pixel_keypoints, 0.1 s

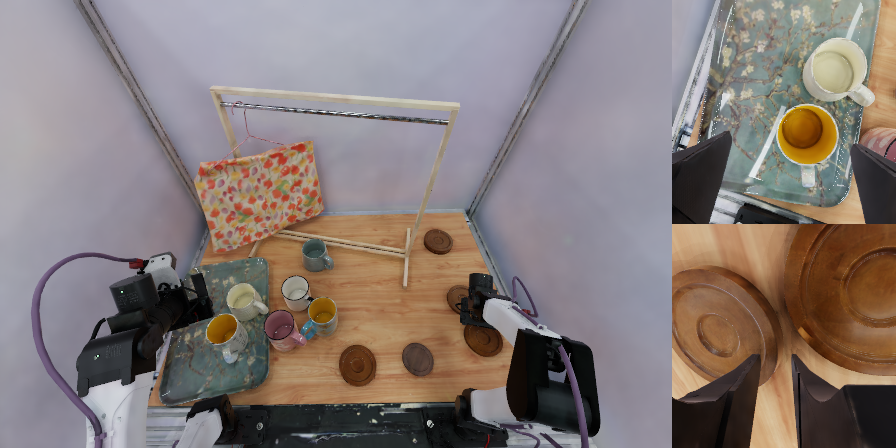R 423 289 853, 43 40 81, -23 91 -33, 25. L -351 196 627, -20 -11 97, 96 -23 17, 90. Camera 873, -3 -66 -75

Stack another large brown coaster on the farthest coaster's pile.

R628626510629624509628645509 L332661499
